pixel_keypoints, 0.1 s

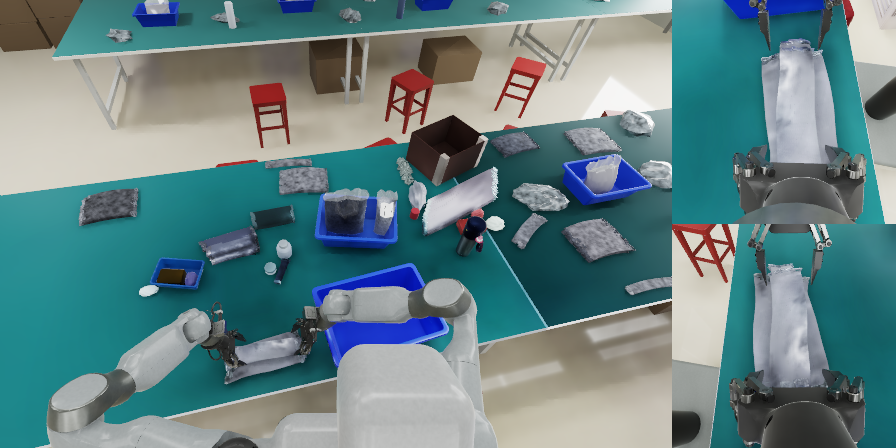R -153 430 1287, -53 60 61, -19 -78 60, 85. L -323 456 1265, 37 52 77, 19 77 -61, 85. Camera 1345, 2 -63 -78

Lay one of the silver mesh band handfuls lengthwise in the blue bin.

R474661511460701513456664508 L390682510410714512409676507
